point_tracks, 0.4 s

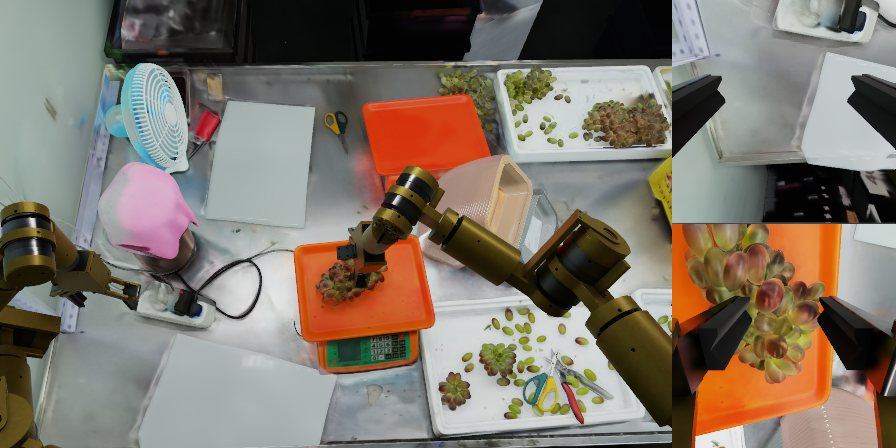R 36 85 1240, -14 23 96, -7 -97 22, 54. L -454 163 1140, -3 46 89, 100 5 1, 91. Camera 1335, 2 -45 -89
0: (362.6, 253.1, 1.124)
1: (353.8, 279.7, 1.231)
2: (351.3, 246.2, 1.248)
10: (88.7, 283.2, 1.033)
11: (137.5, 306.4, 1.140)
12: (82.1, 303.5, 1.139)

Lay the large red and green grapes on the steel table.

0: (362.4, 253.5, 1.126)
1: (353.6, 278.9, 1.234)
2: (351.2, 247.8, 1.249)
10: (88.7, 283.2, 1.033)
11: (137.4, 306.4, 1.141)
12: (82.1, 303.4, 1.139)
